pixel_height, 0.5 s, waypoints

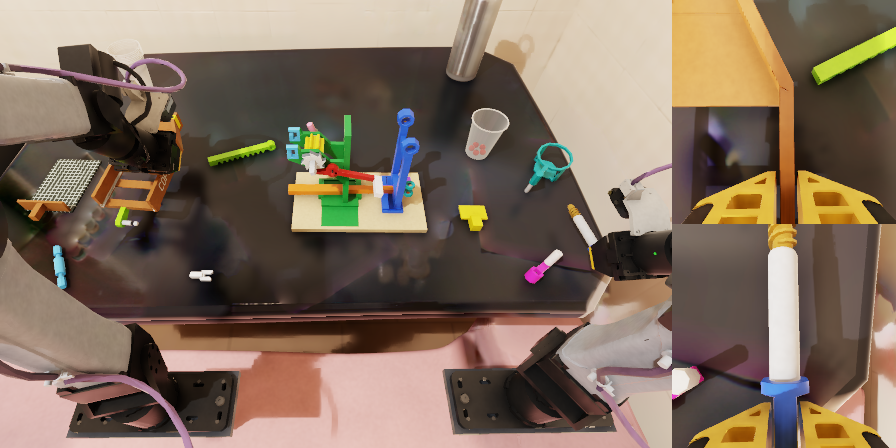R 425 496 282, -3 89 45, 100 0 7, 10. L -296 461 455, 5 84 53, 100 0 -9, 6. Camera 547, 0 82 57, 100 0 0

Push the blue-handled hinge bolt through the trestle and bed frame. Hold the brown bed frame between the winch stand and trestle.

R577226123491517503490 L159116188491510499494
